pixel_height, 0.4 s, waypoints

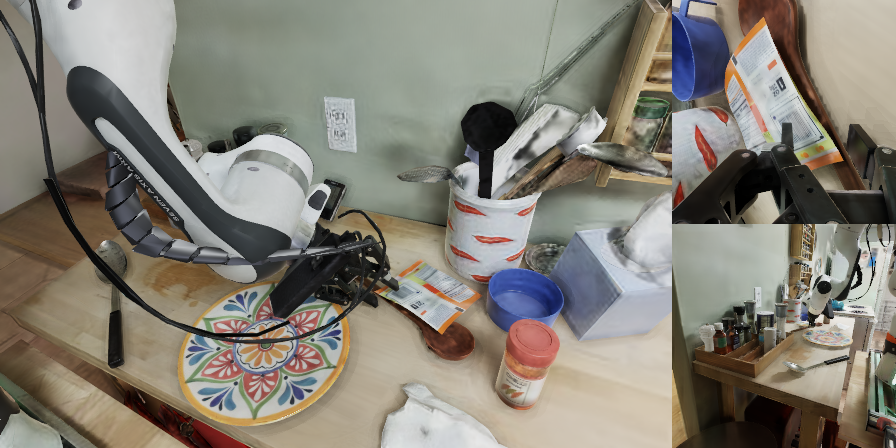R 35 477 460, 71 70 2, -70 71 -2, 44. Camera 517, -5 59 81, 100 9 0

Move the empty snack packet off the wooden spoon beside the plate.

R386293034501499503496
